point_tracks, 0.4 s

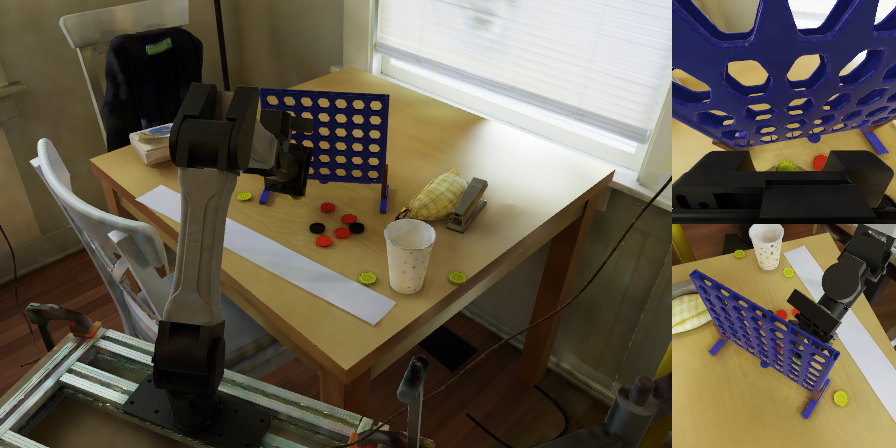R -86 -66 1265, 24 2 97, 96 17 -24, 27. Camera 726, 0 -81 -59
0: (276.3, 188.4, 1.148)
1: (284.9, 190.9, 1.270)
2: (306.0, 194.5, 1.259)

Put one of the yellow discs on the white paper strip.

0: (262.3, 176.2, 1.079)
1: (273.5, 177.3, 1.200)
2: (288.6, 179.3, 1.194)
